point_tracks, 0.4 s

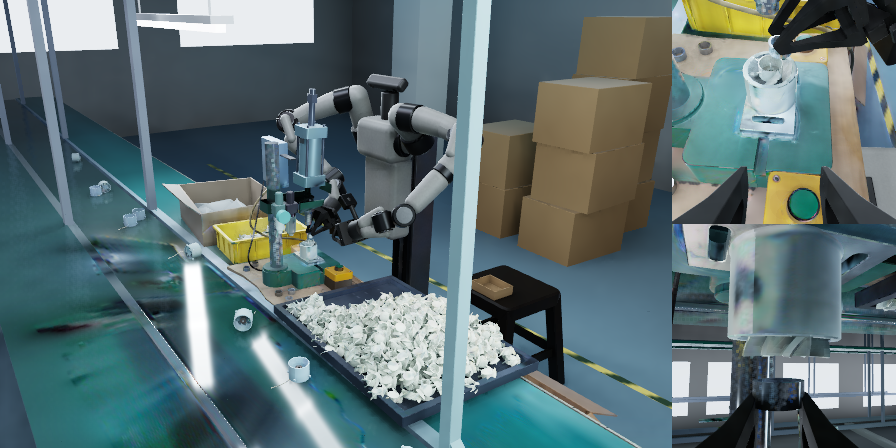R -81 25 1912, -56 72 -41, 76 24 -61, 20. L 11 36 1780, -52 19 83, 81 -20 55, 34. Camera 823, 0 -94 -34
0: (331.9, 205.4, 1.962)
1: (306.6, 230.1, 1.925)
2: (315.6, 233.2, 1.900)
10: (361.6, 228.5, 1.680)
11: (346.8, 234.0, 1.795)
12: (332.2, 237.8, 1.765)

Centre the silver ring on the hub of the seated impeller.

0: (331.4, 206.8, 1.958)
1: (306.8, 232.0, 1.919)
2: (314.7, 234.6, 1.898)
10: (361.6, 228.5, 1.680)
11: (347.0, 233.9, 1.795)
12: (332.0, 237.9, 1.765)
